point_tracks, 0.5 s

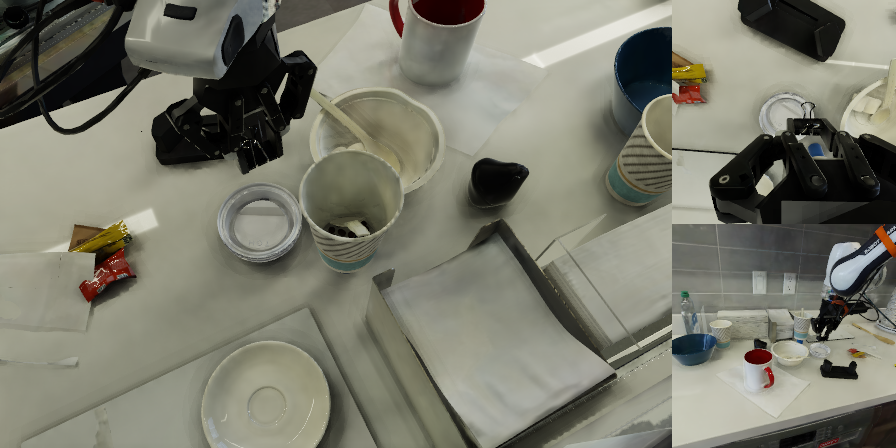R -79 -73 530, 2 54 84, 85 -45 27, 32. Camera 543, 1 -46 -89
0: (236.1, 55.3, 0.428)
1: (233.9, 162.4, 0.523)
2: (280.1, 140.7, 0.537)

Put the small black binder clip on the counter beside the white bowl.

0: (259.1, -38.2, 0.442)
1: (267.2, 79.1, 0.539)
2: (286.0, 74.4, 0.542)
